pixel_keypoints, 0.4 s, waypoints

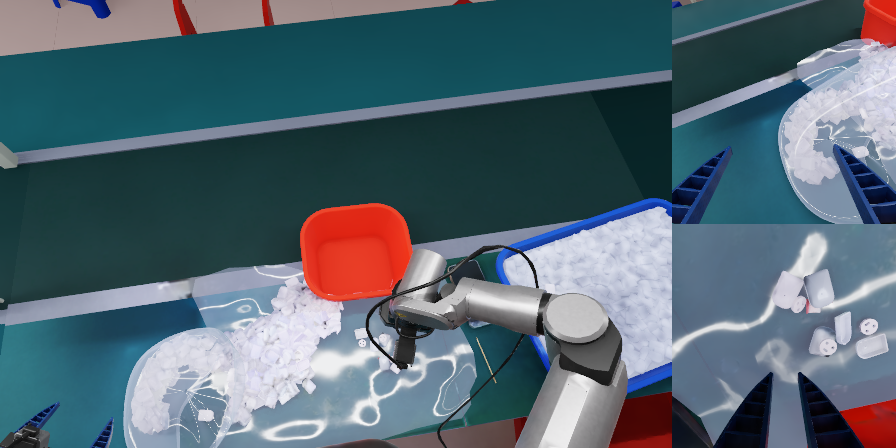R 159 239 1068, 3 47 88, -98 -16 12, 24. L -465 355 837, 18 -48 86, 97 24 -7, 102. Camera 1115, 0 -43 -90

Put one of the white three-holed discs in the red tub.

R531655490535672496519672492 L198872500279804500216775500
